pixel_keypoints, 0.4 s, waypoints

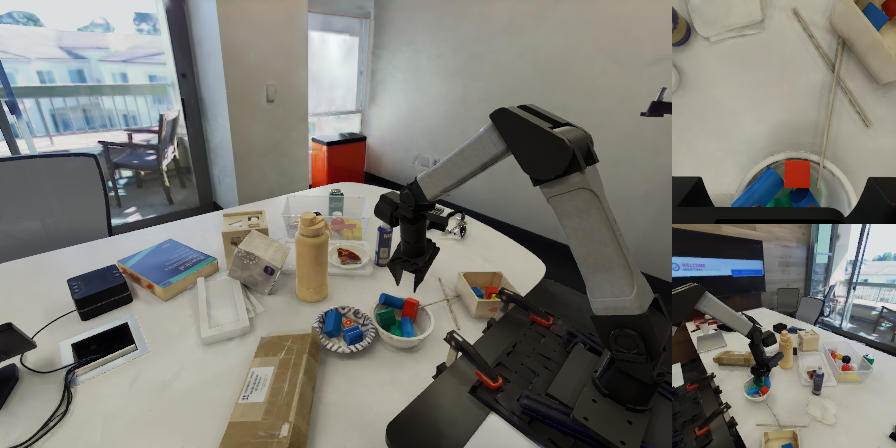R 173 150 800, 18 70 69, 82 28 -50, 42. Camera 621, 3 -89 -46

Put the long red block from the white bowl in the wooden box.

R572556536561592534586607531
